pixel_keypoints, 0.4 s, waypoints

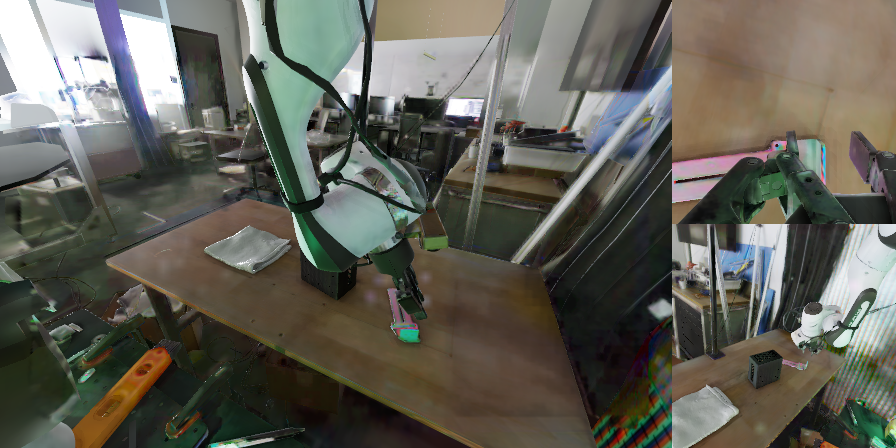R 168 164 538, 48 81 32, -15 44 -88, 44. Camera 435, 3 -89 -45

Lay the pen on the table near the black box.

R555550478577604482581638479
